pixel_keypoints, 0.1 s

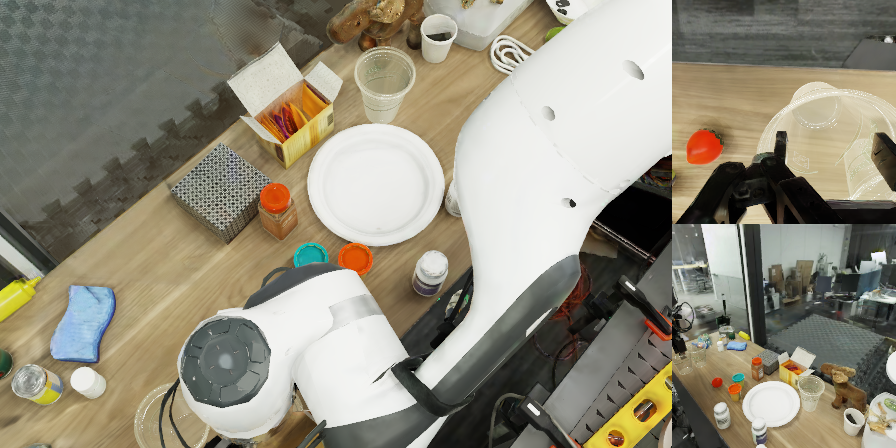R -85 237 820, 0 41 91, -68 67 -30, 58. Camera 989, 0 -41 -91

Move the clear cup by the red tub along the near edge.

R408767522444755519396828519
